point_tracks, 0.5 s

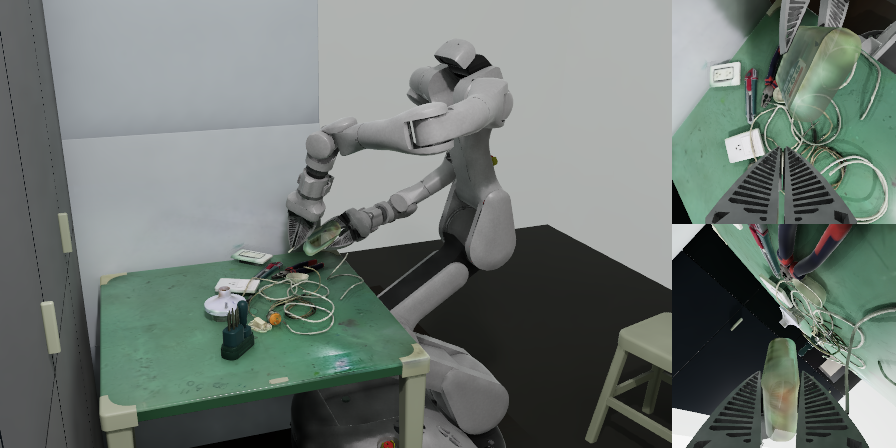R -33 44 2045, -65 28 -71, 54 82 -18, 49. L -113 55 1913, -26 78 57, 85 46 -25, 3. Camera 877, 0 -94 -34
0: (350.6, 227.4, 2.130)
1: (318.5, 229.2, 2.052)
2: (331.1, 248.3, 2.039)
10: (305.5, 209.6, 1.845)
11: (298.6, 245.9, 1.910)
12: (291.7, 242.1, 1.916)

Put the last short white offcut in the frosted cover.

0: (350.6, 227.4, 2.130)
1: (319.4, 230.6, 2.051)
2: (330.2, 246.9, 2.040)
10: (336.1, 204.6, 1.827)
11: (322.2, 232.5, 1.913)
12: (317.5, 227.2, 1.918)
